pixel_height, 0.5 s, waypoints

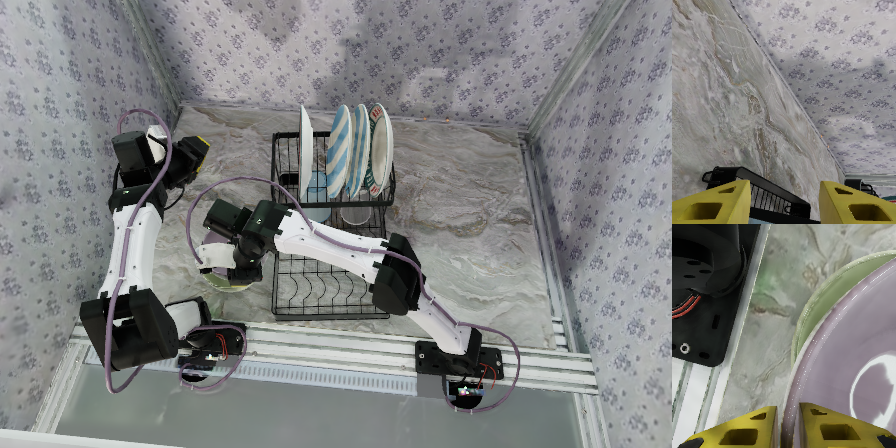R -211 809 322, -42 90 -11, -19 3 98, 7. L -293 690 576, 38 40 83, 50 -85 18, 27. Camera 947, 1 87 49, 100 -1 0

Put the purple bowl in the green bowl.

R225271152507497510493 L203152257500500500501
